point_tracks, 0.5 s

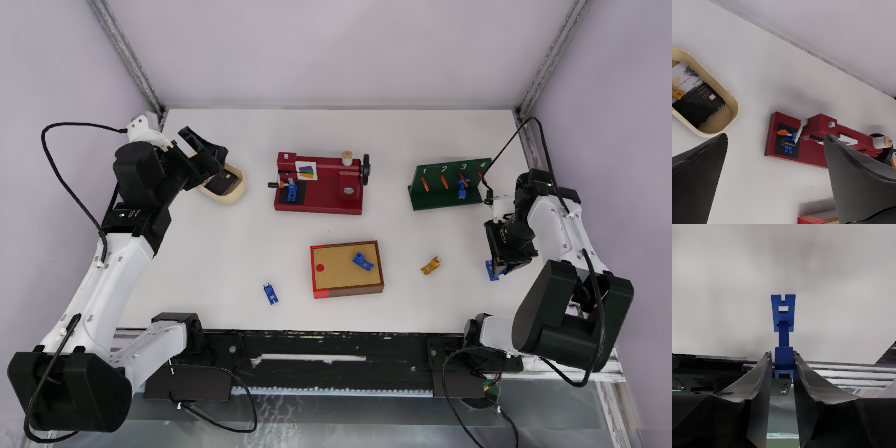R 368 94 831, 2 42 91, 99 -12 3, 14. L -276 -138 782, 12 -68 72, 85 -30 -42, 82. Camera 874, -1 -48 -88
0: (524.6, 246.7, 0.722)
1: (493.5, 267.3, 0.831)
2: (508.6, 265.5, 0.832)
10: (180.4, 193.9, 0.695)
11: (221.8, 148.6, 0.760)
12: (187.6, 167.0, 0.803)

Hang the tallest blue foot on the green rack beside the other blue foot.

0: (527.5, 250.4, 0.737)
1: (494.3, 246.2, 0.856)
2: (502.8, 245.2, 0.857)
10: (180.4, 193.9, 0.695)
11: (221.8, 148.5, 0.760)
12: (187.5, 166.9, 0.803)
